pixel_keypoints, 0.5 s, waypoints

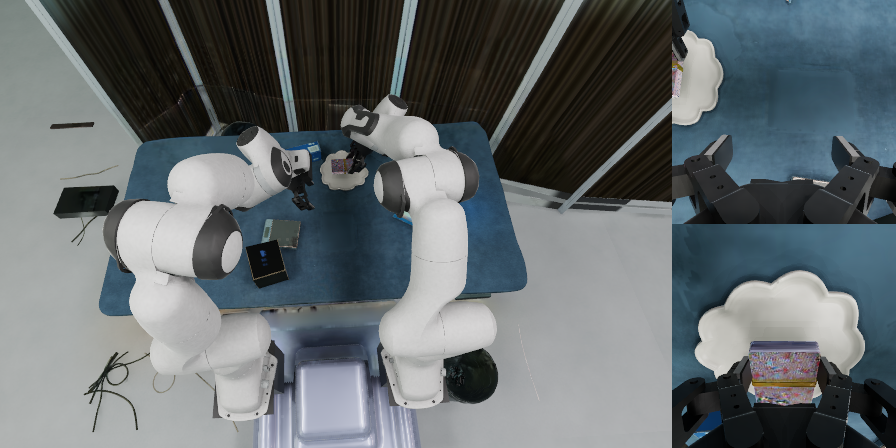R 54 -224 1390, -41 45 80, 7 89 -46, 55. L -82 -91 1207, 44 40 81, 6 88 -47, 85. Camera 1181, -1 -46 -89

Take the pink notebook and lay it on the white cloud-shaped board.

R530378505515402498515414511 L455430500
